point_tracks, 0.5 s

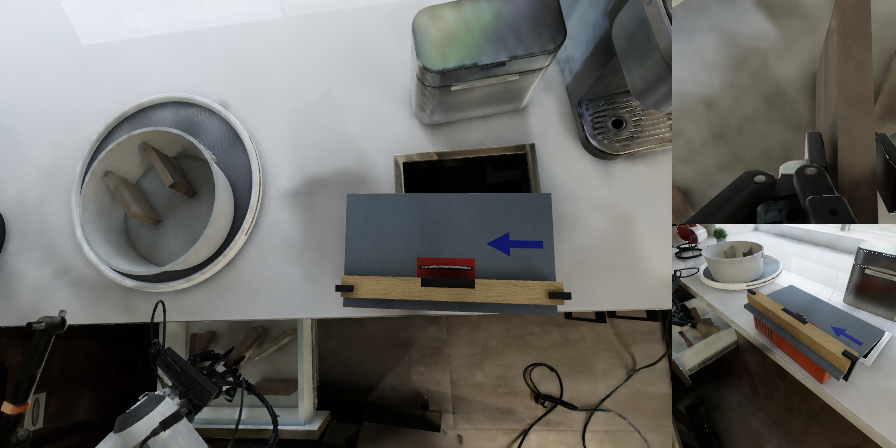R -232 306 980, 46 -32 83, 80 55 -24, 28. Camera 881, -16 -18 -97
0: (197.1, 390.0, 0.880)
1: (227.5, 350.1, 0.985)
2: (243.1, 363.2, 0.974)

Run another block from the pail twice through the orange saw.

0: (177.5, 396.6, 0.807)
1: (214.1, 354.0, 0.912)
2: (229.8, 369.3, 0.901)
